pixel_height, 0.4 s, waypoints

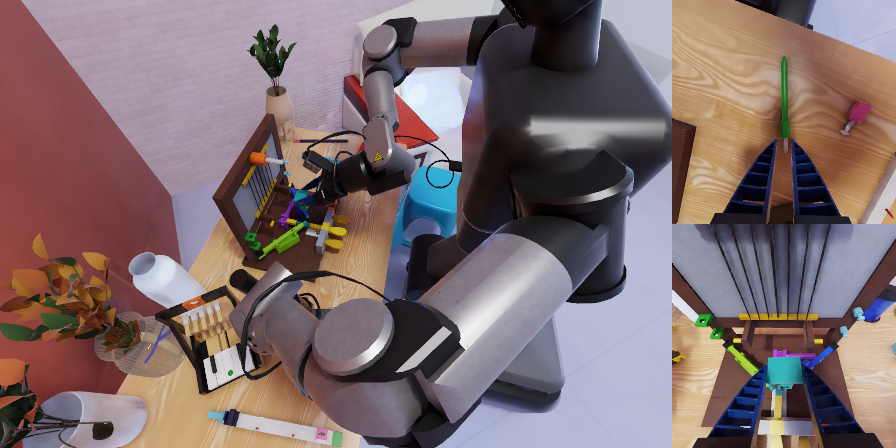R -98 616 519, -78 60 16, 21 1 98, 41. L -64 735 169, 23 97 3, 11 1 -99, 17. Camera 796, -1 83 56, 100 1 0

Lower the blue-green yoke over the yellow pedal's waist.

R302200164502502505459 L313333062500500500501
